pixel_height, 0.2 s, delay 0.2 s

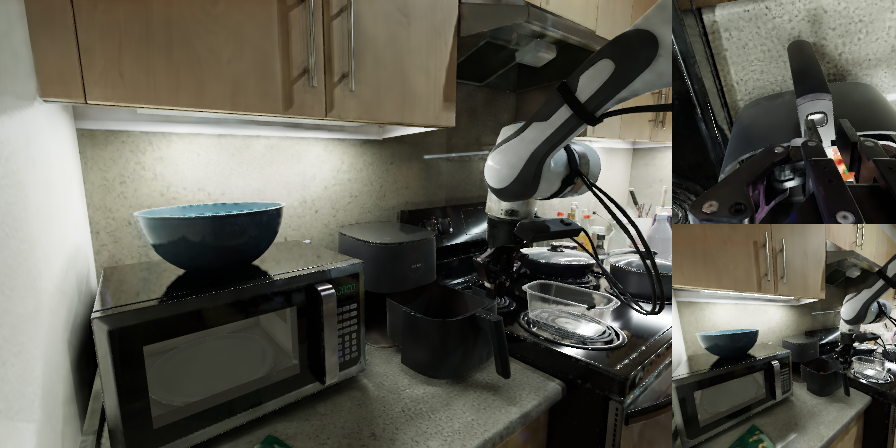R 334 259 669, -6 99 11, -92 -1 -39, 20. Camera 468, 0 15 99, 100 3 0

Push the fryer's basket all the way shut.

R523319168505480502495
